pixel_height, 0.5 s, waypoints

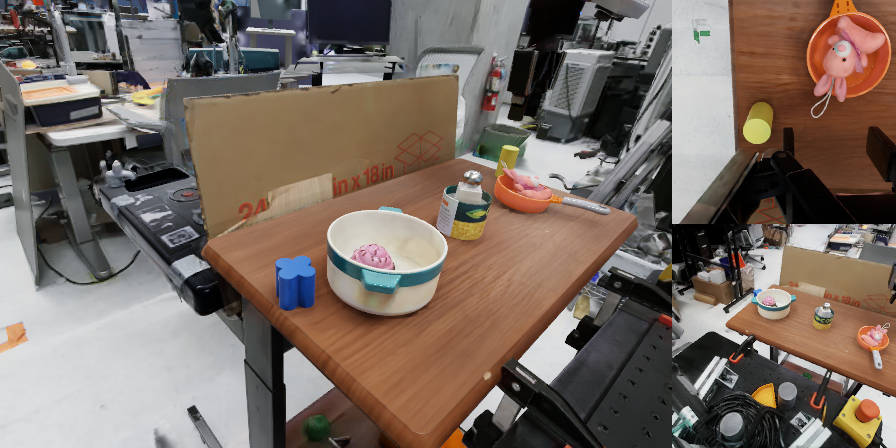R 317 126 648, -1 100 0, -70 -1 -71, 57. Camera 264, 3 48 88, 100 -6 0

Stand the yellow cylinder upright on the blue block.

R520121113500506498499
